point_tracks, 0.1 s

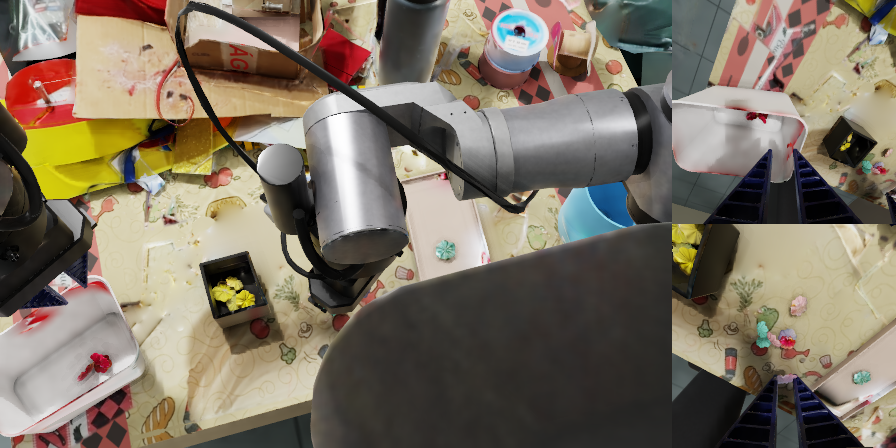R 30 70 795, 0 36 93, 60 -75 29, 17. L -267 65 702, 0 36 93, 70 -67 26, 23. Camera 836, 0 -36 -93
0: (366.8, 252.4, 0.683)
1: (352.3, 298.9, 0.789)
2: (371.7, 273.5, 0.800)
10: (18.9, 250.4, 0.590)
11: (86.4, 274.3, 0.708)
12: (52.4, 304.0, 0.697)

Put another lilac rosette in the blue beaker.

0: (399.6, 235.0, 0.663)
1: (384.5, 278.8, 0.773)
2: (395.0, 265.0, 0.778)
10: (18.8, 250.4, 0.590)
11: (86.2, 274.5, 0.708)
12: (52.7, 303.7, 0.697)
